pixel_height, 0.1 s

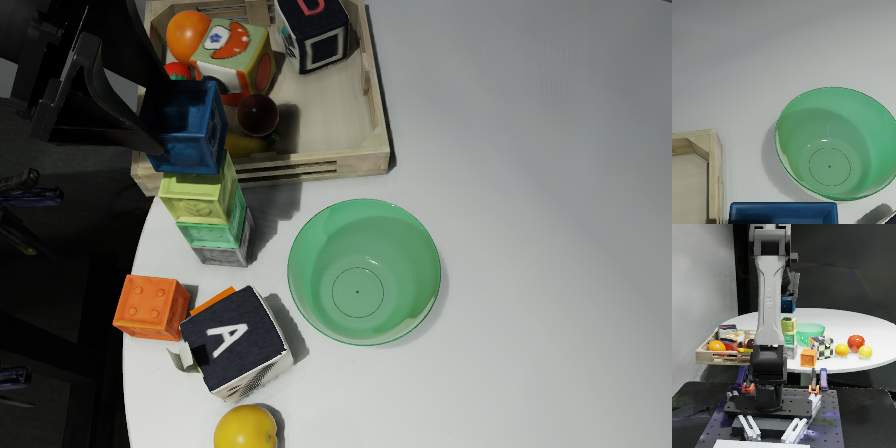R -145 314 245, 79 61 -3, -4 0 -100, 50. Camera 543, -1 90 43, 100 1 0

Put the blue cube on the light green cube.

R150131222500504499460
